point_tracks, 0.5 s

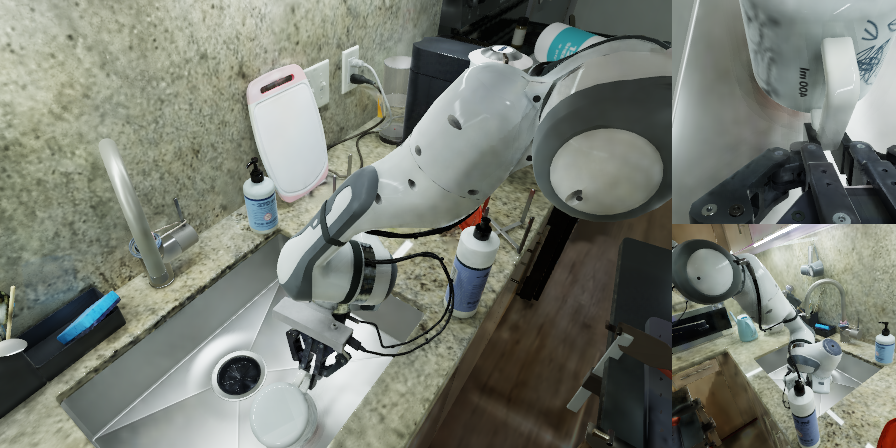R -52 297 804, -24 94 25, -87 -33 37, 16. Camera 795, 0 -76 -65
0: (323.8, 324.9, 0.773)
1: (317.0, 384.4, 0.797)
2: (301.1, 375.7, 0.811)

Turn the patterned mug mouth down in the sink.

0: (320.3, 331.2, 0.788)
1: (310.8, 387.3, 0.816)
2: (302.1, 382.5, 0.823)
